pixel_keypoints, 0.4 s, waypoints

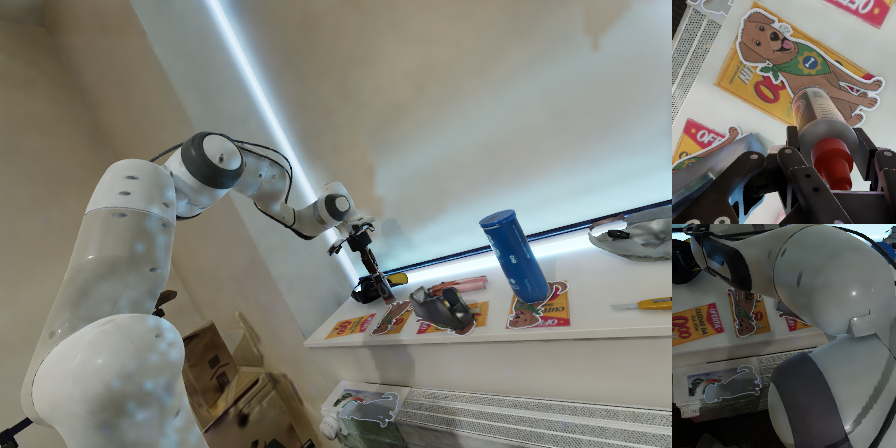R 142 177 908, 47 88 2, 15 -10 98, 43. Camera 400, -45 -89 -4

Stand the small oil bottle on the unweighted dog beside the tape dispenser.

R530543510545593536545589492
